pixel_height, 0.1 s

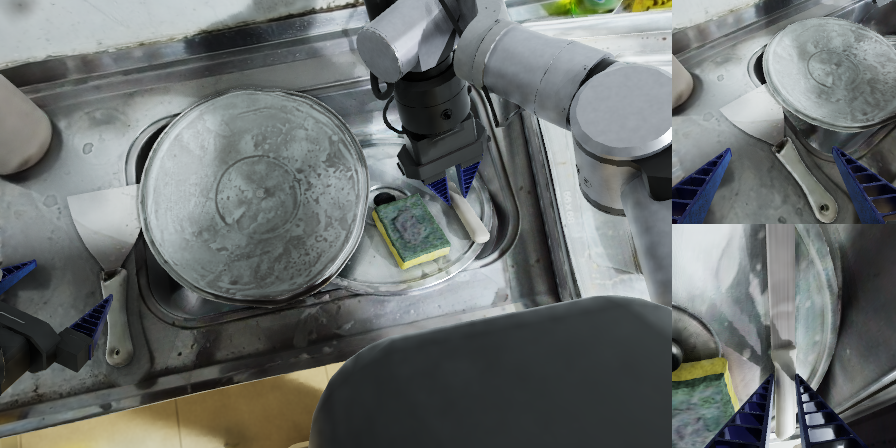R 175 748 261, 27 90 -34, 91 -13 39, 23. L -312 620 108, 31 64 70, 92 -1 -39, 102. Camera 844, 0 96 28, 100 0 0

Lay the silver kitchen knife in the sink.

R454195096500500500513 L068283224500500500501
